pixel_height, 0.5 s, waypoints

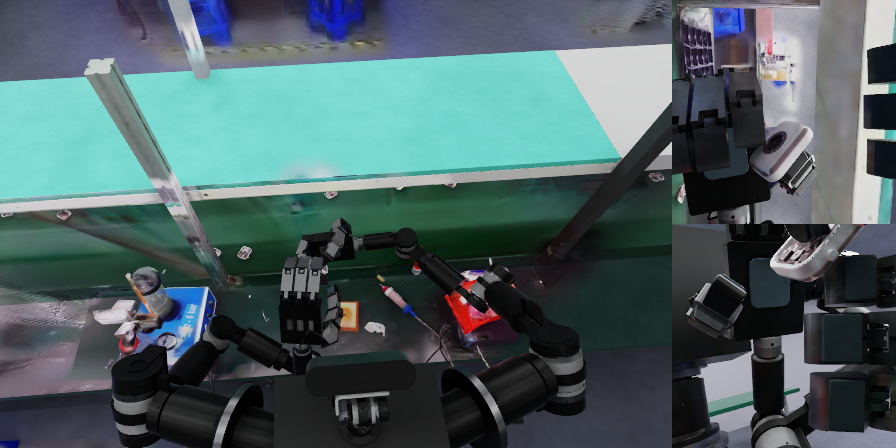R -65 1020 523, -1 -32 -95, 70 -68 22, 6, tips -112 -72 125, -94 -92 121, -62 -99 115, -40 -117 108. L -43 985 470, 17 45 87, -60 -66 46, 71, tips -111 57 137, -128 137 137, -103 156 136, -78 175 129. Camera 1380, -1 84 55, 100 1 0

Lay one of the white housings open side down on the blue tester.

R312263380483505509499t500500500i500500501m500500500 L310270419502495475499t500501500i500500500r500500500
